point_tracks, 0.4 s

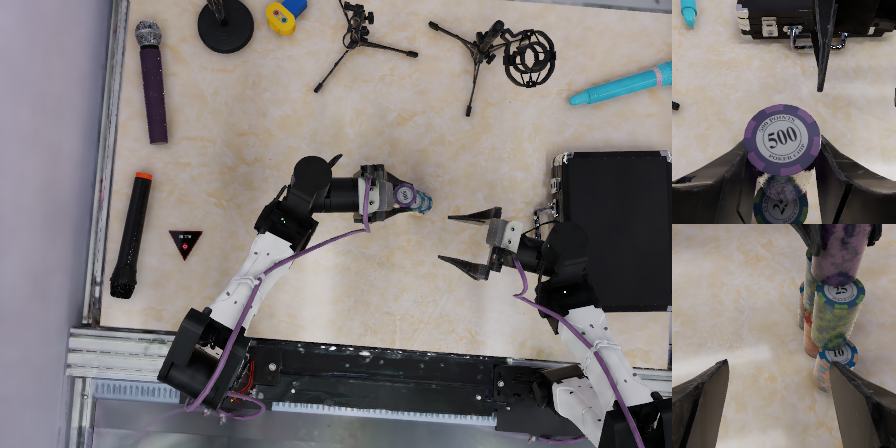R 200 25 1137, -96 -23 17, 25 -97 8, 66. L 117 -47 1105, 99 -1 16, 2 100 -5, 39. Camera 1281, 0 -5 -100
0: (520.0, 254.8, 1.116)
1: (444.8, 262.2, 1.133)
2: (456.5, 214.3, 1.140)
10: (334.9, 196.9, 1.086)
11: (405.4, 213.8, 1.104)
12: (404.5, 179.3, 1.107)

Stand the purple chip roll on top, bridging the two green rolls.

0: (519.9, 254.9, 1.116)
1: (444.8, 262.2, 1.133)
2: (456.5, 214.3, 1.140)
10: (334.6, 196.9, 1.087)
11: (404.9, 222.6, 1.105)
12: (403.9, 171.8, 1.110)
